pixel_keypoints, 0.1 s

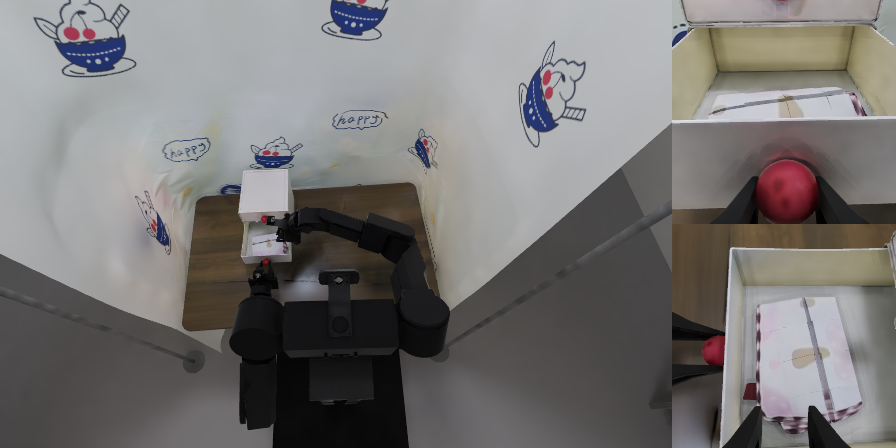R -207 48 1307, -65 37 66, -3 -88 47, 23. L -263 151 1356, -3 -77 63, 100 -2 2, 28. Camera 1384, 0 -47 -88

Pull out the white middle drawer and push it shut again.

R471497491450526489451505493 L427602500433559500428560500
